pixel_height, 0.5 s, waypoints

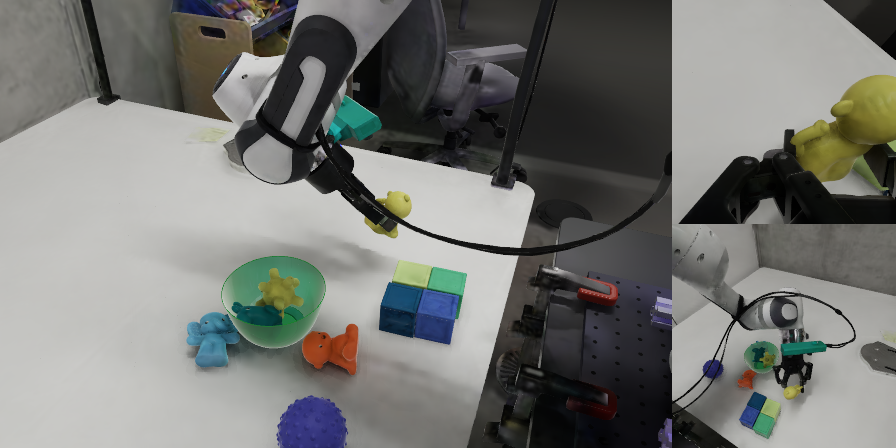R 77 534 750, 66 75 9, 31 -16 -94, 54. Camera 640, 0 59 81, 100 0 0

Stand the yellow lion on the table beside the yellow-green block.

R381235052519500469461
